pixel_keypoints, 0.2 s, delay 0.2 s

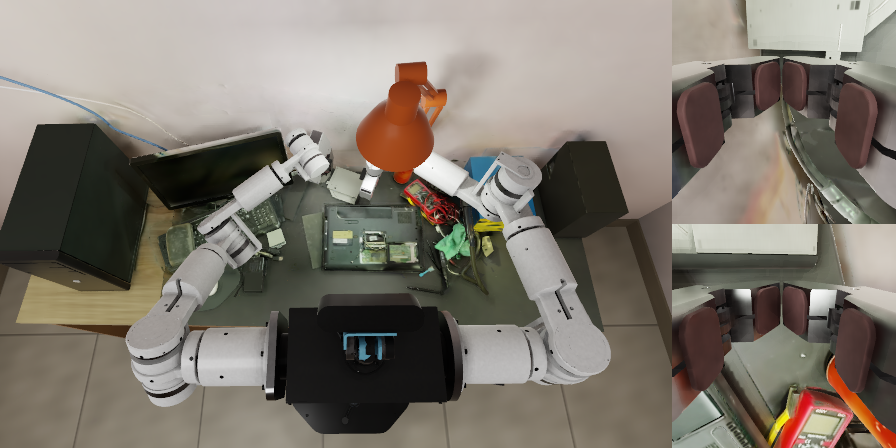R 138 -148 1464, 7 7 100, 41 -91 4, 15. L -33 -209 1489, 18 6 98, -36 93 1, 16. Camera 1338, -1 -38 -93

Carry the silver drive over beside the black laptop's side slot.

R535438516533451515535443515 L485414515490430514493417514
